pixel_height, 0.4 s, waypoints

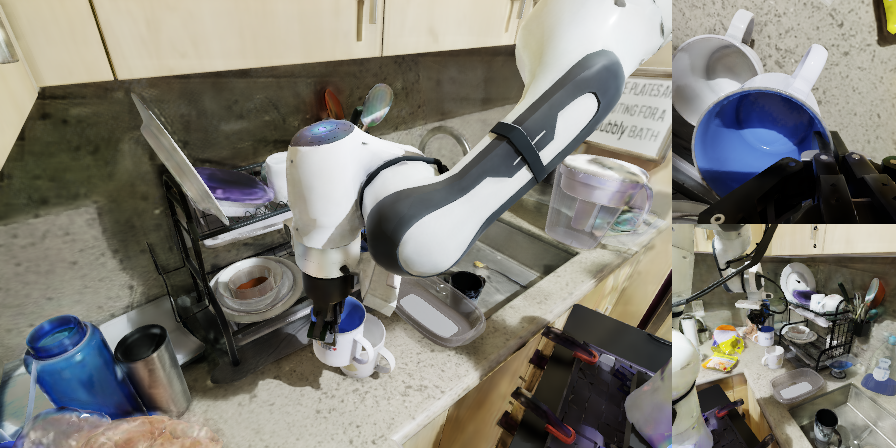R -15 443 380, 0 100 6, -29 6 -96, 5. Camera 791, -1 52 86, 100 1 0

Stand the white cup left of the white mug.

R293369331501500498495
